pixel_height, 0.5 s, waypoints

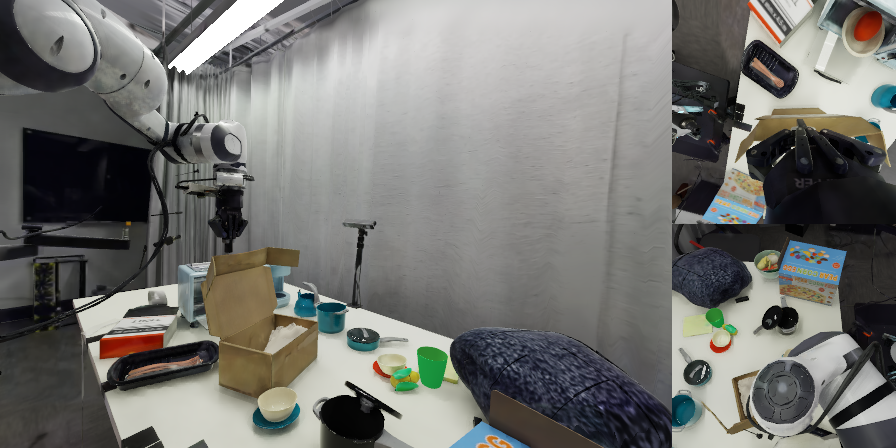R -299 113 769, 1 100 -2, 41 2 91, 0. Camera 444, 0 4 100, 100 -4 0

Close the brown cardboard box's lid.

R246259302502499500501
